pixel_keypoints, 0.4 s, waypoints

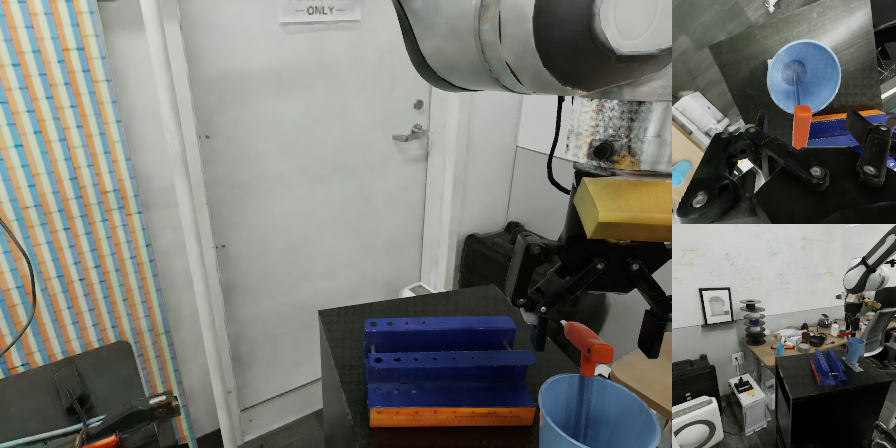R 225 112 407, 2 95 32, -99 -3 12, 88. Camera 445, -3 -91 -41

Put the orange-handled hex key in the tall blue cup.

R788420461827632465698623464
